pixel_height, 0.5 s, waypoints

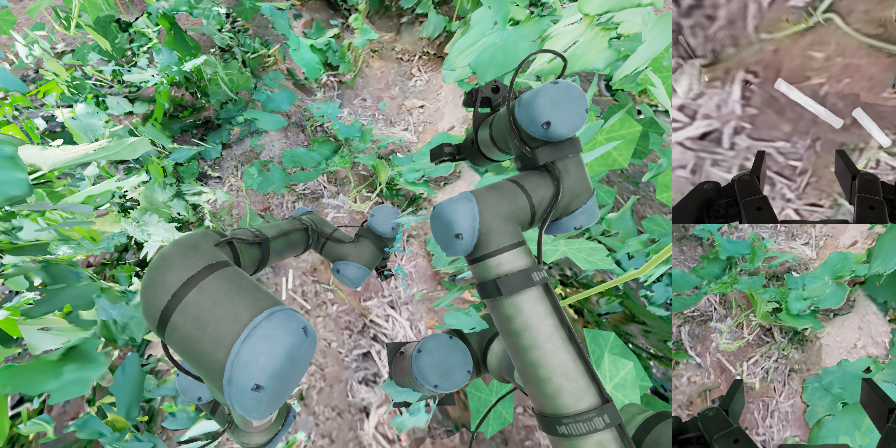R 266 575 478, -4 88 47, 100 1 6, 88. L 124 959 386, 2 100 4, -46 -2 89, 56. Camera 1038, 1 87 49, 100 -1 0

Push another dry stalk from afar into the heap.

L374272042502534502499
